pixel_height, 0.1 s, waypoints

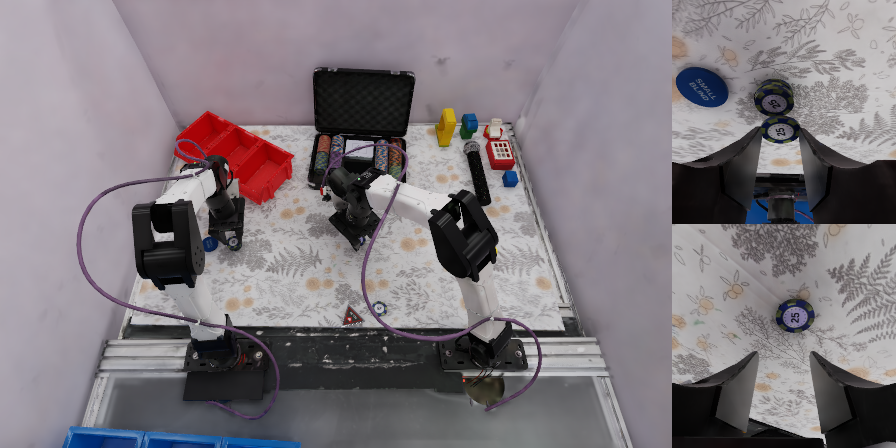R 50 894 482, -11 99 12, 72 0 69, 50. L -301 884 485, 0 100 5, 100 0 8, 38. Camera 935, -2 86 51, 100 2 0

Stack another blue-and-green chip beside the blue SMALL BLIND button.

R360235042505504501501 L229236062502499501489
